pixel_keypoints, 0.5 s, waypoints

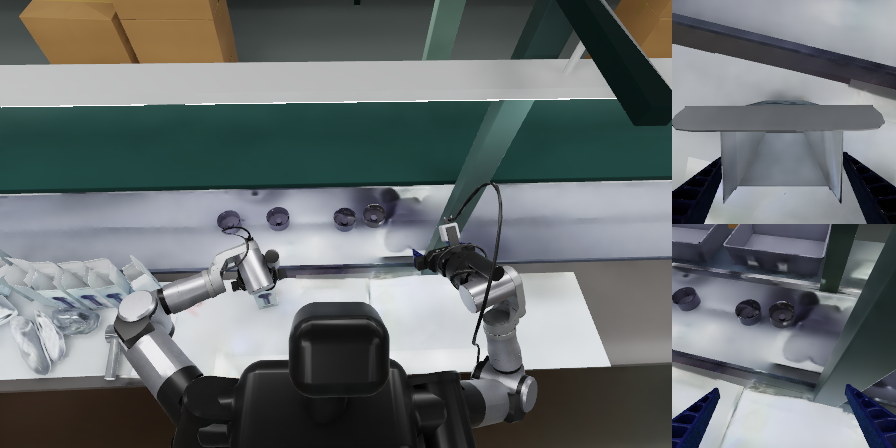R 271 63 1122, -27 -33 90, 95 -23 19, 103. L -233 185 1238, -11 24 96, 96 -23 17, 97. Camera 1321, 2 -54 -84

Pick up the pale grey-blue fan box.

L423582500441582499411594502
